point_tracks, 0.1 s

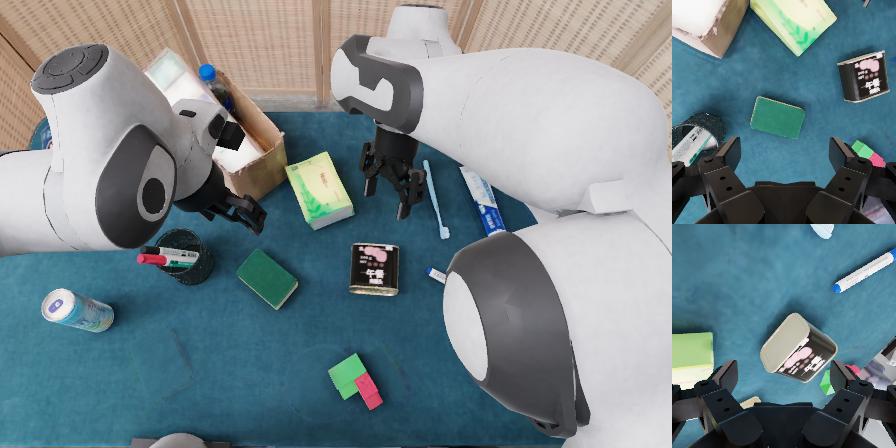R 92 -38 797, -9 82 57, 59 51 -63, 83. L -156 -6 657, 21 39 90, 91 25 -32, 78. Camera 847, 0 -36 -93
0: (396.5, 143.6, 0.728)
1: (368.0, 190.8, 0.829)
2: (404.7, 217.3, 0.764)
10: (194.1, 183.0, 0.549)
11: (261.2, 228.5, 0.642)
12: (207.4, 212.4, 0.673)

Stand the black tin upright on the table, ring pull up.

0: (400.1, 154.3, 0.704)
1: (374.7, 190.4, 0.821)
2: (401.7, 226.8, 0.757)
10: (192.8, 188.8, 0.545)
11: (262.5, 234.8, 0.636)
12: (204.8, 216.7, 0.670)
